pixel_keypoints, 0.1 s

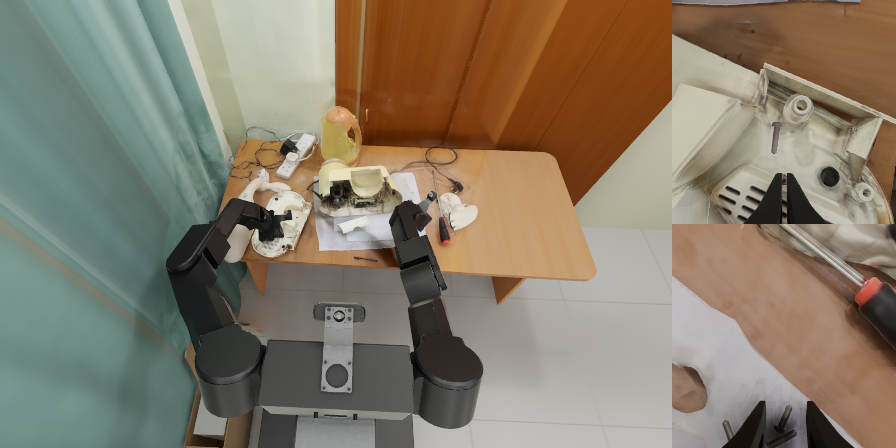R 317 -15 1408, 41 15 90, 67 62 -41, 22. L -196 40 1338, 46 41 79, 15 84 -52, 2. Camera 1194, 0 -54 -84

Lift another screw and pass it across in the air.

R577486500580489500588499500 L428498504449521505448517501
